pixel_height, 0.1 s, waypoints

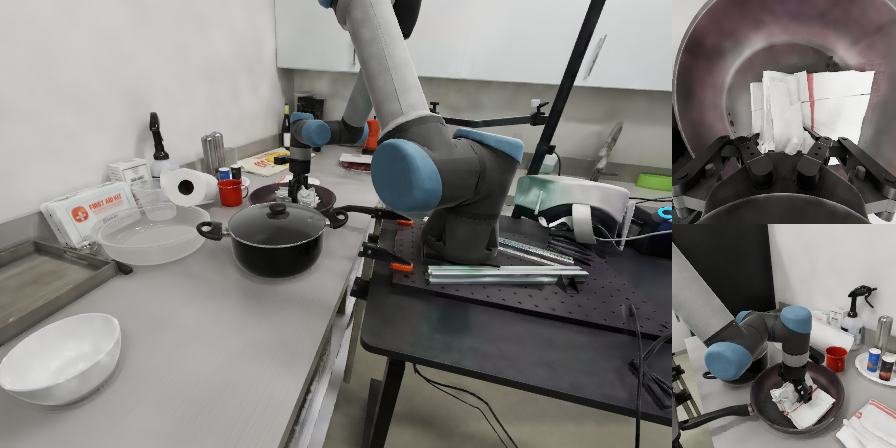R -115 406 942, -3 99 -14, 23 14 96, 53. Camera 444, 3 46 89, 100 -6 0

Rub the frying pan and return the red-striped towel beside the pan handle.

R299201038500500500460
